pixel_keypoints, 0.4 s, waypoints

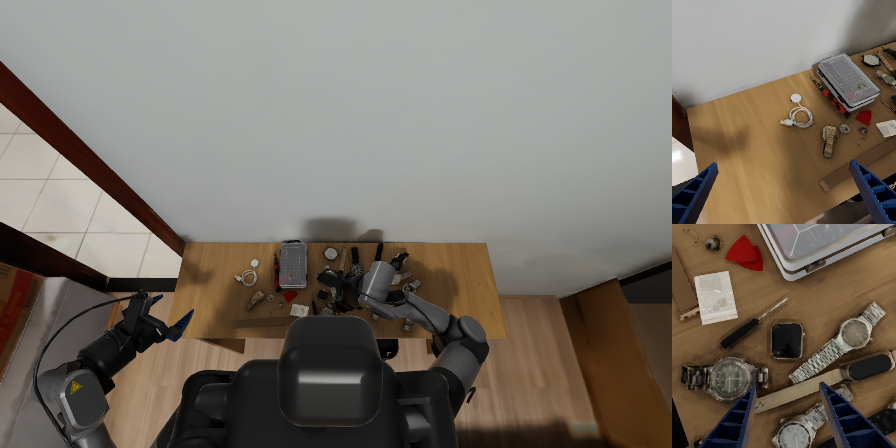R 0 243 1081, -40 28 87, 36 -83 43, 49. L -442 224 880, 34 -39 85, 92 34 -21, 101. Camera 1143, 0 -45 -89

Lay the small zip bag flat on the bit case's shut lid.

R470618513459639513463612509
